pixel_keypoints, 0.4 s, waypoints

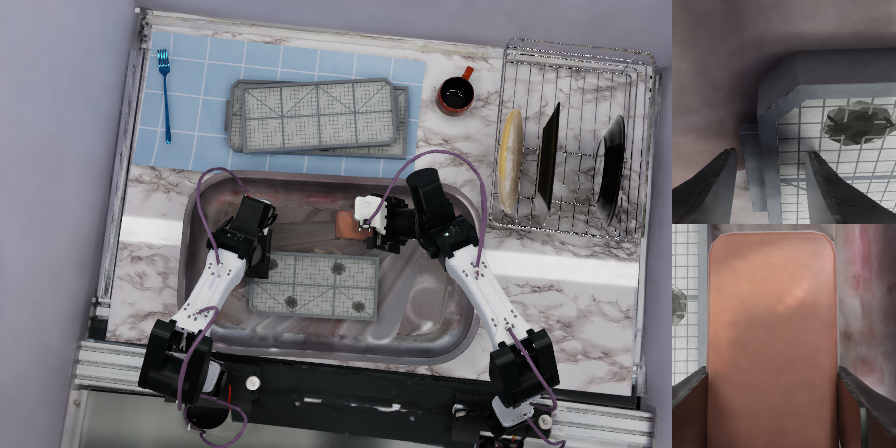R 61 4 1387, -82 0 57, 7 -99 11, 52. L -175 95 1480, 2 7 100, 100 7 -2, 33. Camera 1505, 0 -14 -99

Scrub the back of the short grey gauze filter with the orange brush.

R549581493497594495498569493 L409569507431571506404568506
